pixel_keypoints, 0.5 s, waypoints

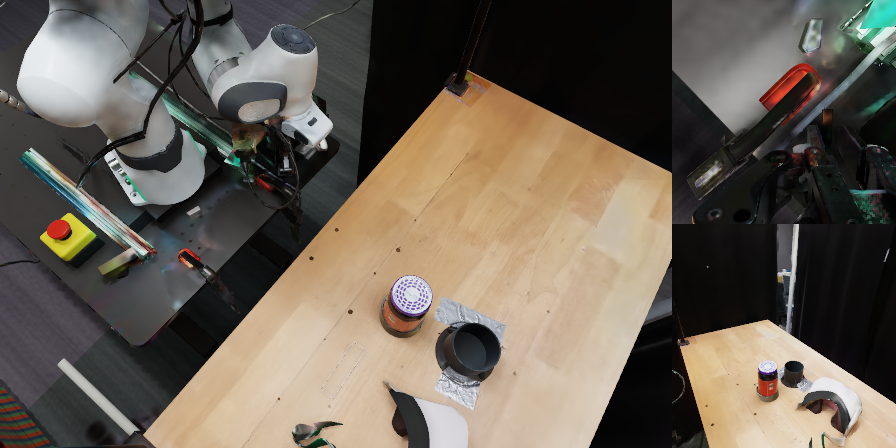R -120 -121 951, -15 47 87, -15 -88 45, 21. Camera 795, 0 -45 -89

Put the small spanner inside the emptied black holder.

R452370508449435506447408508
